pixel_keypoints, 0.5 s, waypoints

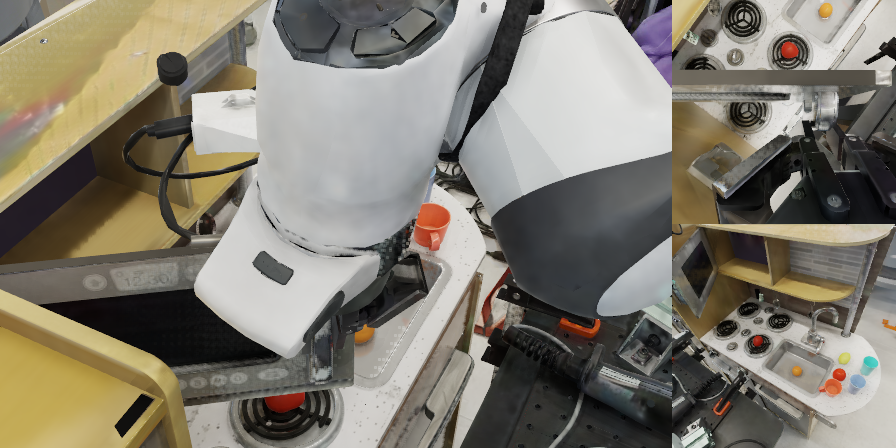R -11 79 614, -6 47 88, 98 -12 13, 20. Camera 816, 0 -75 -66

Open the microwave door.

R500554492478665496505660491
